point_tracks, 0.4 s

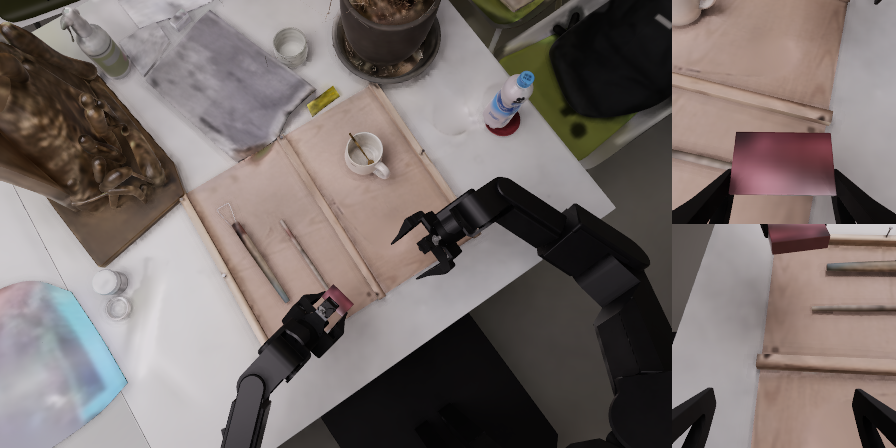R 149 70 923, -66 56 49, -57 -81 16, 84. L -8 166 906, 52 -40 76, 72 67 -14, 57. Camera 1065, 0 -18 -98
0: (455.2, 225.0, 0.864)
1: (423.9, 278.9, 0.915)
2: (393.9, 237.4, 0.931)
10: (297.1, 342.0, 0.816)
11: (345.9, 319.9, 0.901)
12: (318.1, 293.1, 0.912)

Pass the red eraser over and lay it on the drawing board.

0: (455.2, 225.0, 0.864)
1: (423.9, 279.0, 0.915)
2: (393.8, 237.4, 0.931)
10: (318.2, 323.9, 0.825)
11: (358.7, 300.4, 0.913)
12: (346.9, 286.8, 0.918)
